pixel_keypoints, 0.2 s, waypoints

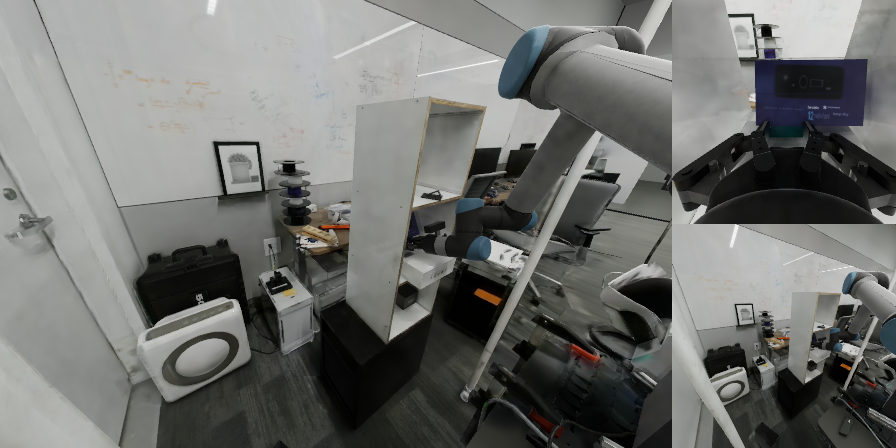R 289 73 891, -54 -1 84, 83 -21 52, 52. Camera 216, 2 -91 -40

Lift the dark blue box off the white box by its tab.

R593531504565528516570525492
